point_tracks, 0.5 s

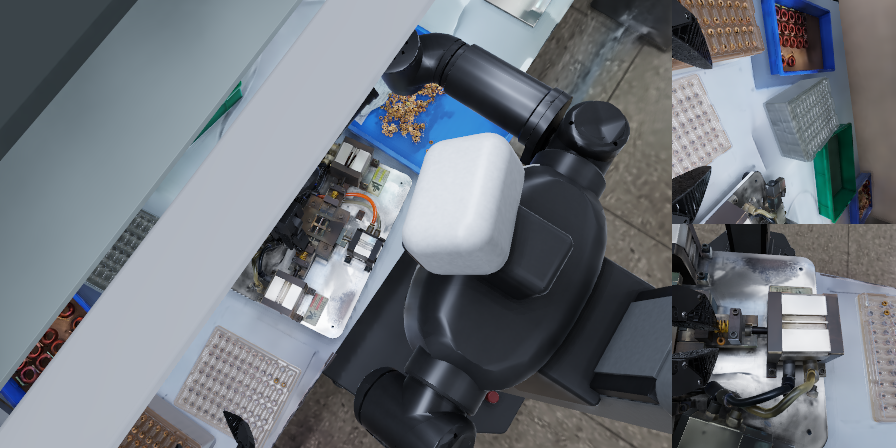R -90 52 1192, 17 53 83, -87 -31 38, 18. L -246 366 981, -46 -52 72, 82 -56 13, 92. Camera 1288, 0 -23 -97
0: (281.7, 218.7, 1.092)
1: (302.7, 250.5, 1.185)
2: (288.4, 244.9, 1.199)
10: (221.3, 481.5, 0.895)
11: (226.9, 406.3, 0.988)
12: (174.5, 443.7, 0.974)

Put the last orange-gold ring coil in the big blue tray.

0: (282.7, 223.9, 1.109)
1: (303.5, 254.9, 1.201)
2: (289.2, 249.2, 1.216)
